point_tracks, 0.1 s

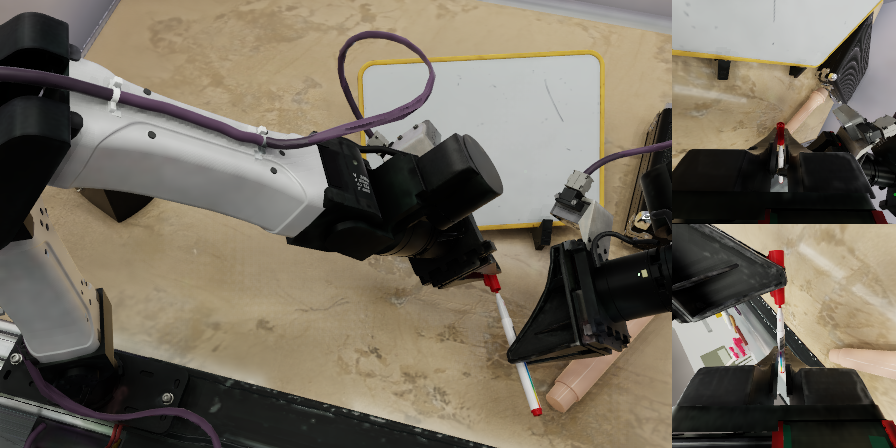R 187 123 622, -75 31 58, 66 30 69, 9. L 157 43 671, 57 7 82, 75 -46 -48, 10. Camera 696, 1 -52 -86
0: (652.0, 322.6, 0.552)
1: (518.5, 346.4, 0.612)
2: (531.6, 351.1, 0.632)
10: (433.5, 261.4, 0.572)
11: (495.4, 257.8, 0.663)
12: (471.0, 270.1, 0.678)

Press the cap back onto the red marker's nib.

0: (646.3, 313.0, 0.557)
1: (516.5, 339.1, 0.619)
2: (525.6, 342.4, 0.633)
10: (433.7, 261.2, 0.572)
11: (491.2, 259.9, 0.666)
12: (475.0, 268.0, 0.675)
